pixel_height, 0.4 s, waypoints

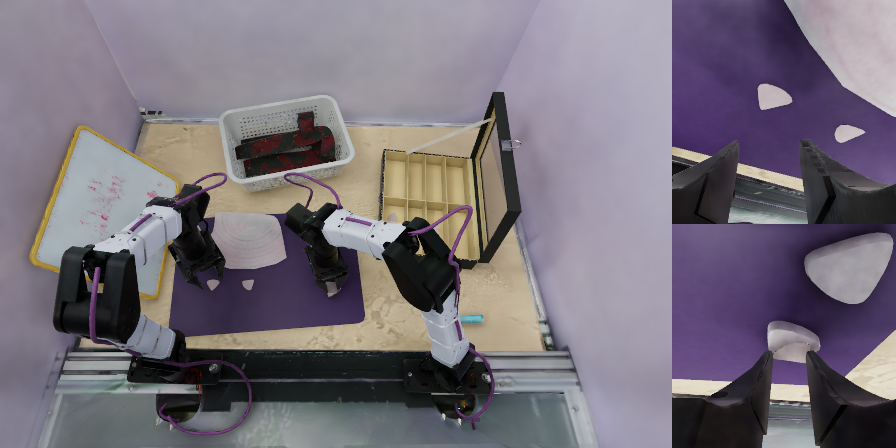R 28 964 365, 6 100 -1, 95 -5 32, 26. L -268 937 371, 0 100 -2, 82 2 57, 44. Camera 990, 4 87 49, 100 -4 0

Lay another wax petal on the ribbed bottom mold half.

R345263096500469502494 L211277036501503500501
